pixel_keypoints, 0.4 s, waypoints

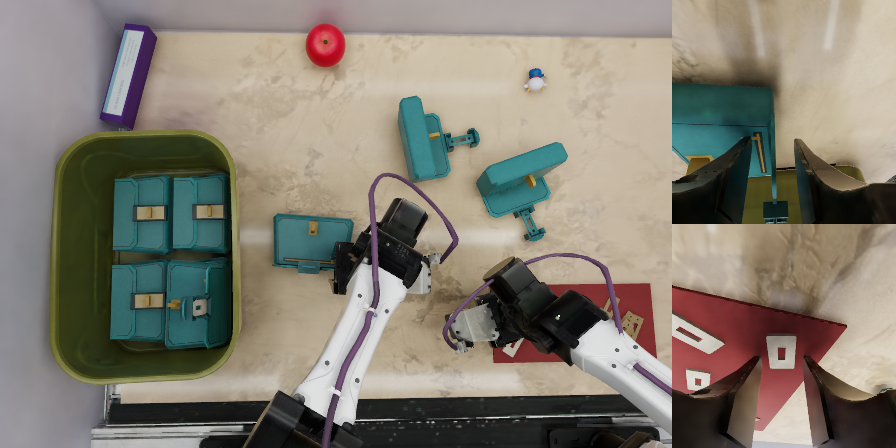R 329 151 850, -2 13 99, -30 -95 12, 37. L 4 81 812, -13 15 98, -3 99 -15, 31. Camera 870, 4 -12 -99

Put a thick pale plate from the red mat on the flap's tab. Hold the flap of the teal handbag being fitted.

R706628510681642509671602508 L515565491505588494505549492
